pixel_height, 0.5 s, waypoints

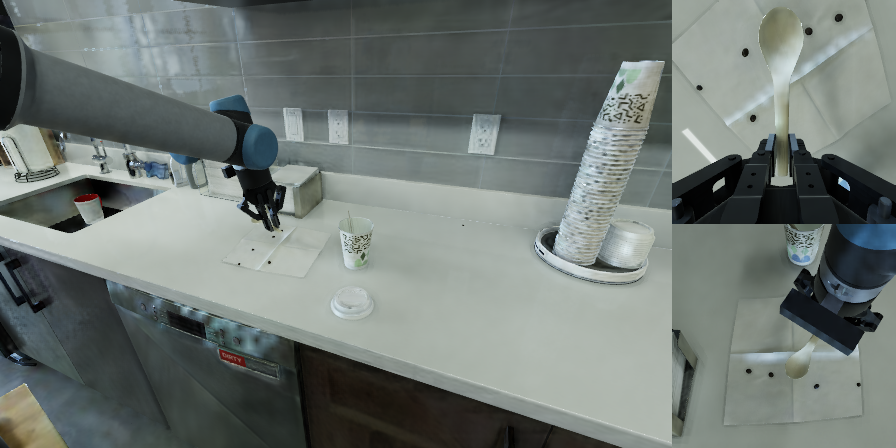R -174 382 734, 20 98 -3, 77 -14 63, 11. Camera 488, -2 47 88, 100 3 0

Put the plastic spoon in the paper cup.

R297202165490448452490
